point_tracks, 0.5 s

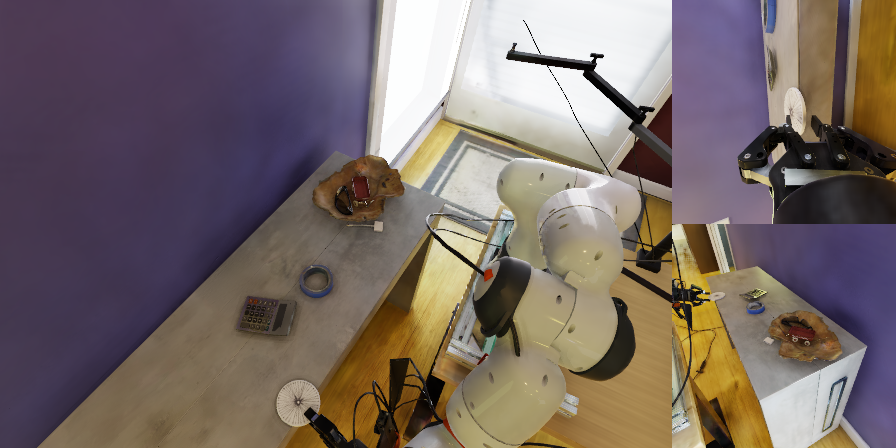R -54 448 950, -68 -34 65, 22 75 62, 40. Camera 1032, 0 -62 -79
0: (349.3, 455.0, 0.872)
1: (309.2, 412.4, 0.931)
2: (315.8, 424.3, 0.968)

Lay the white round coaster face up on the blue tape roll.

0: (349.8, 455.8, 0.870)
1: (309.8, 413.1, 0.930)
2: (316.5, 425.1, 0.967)
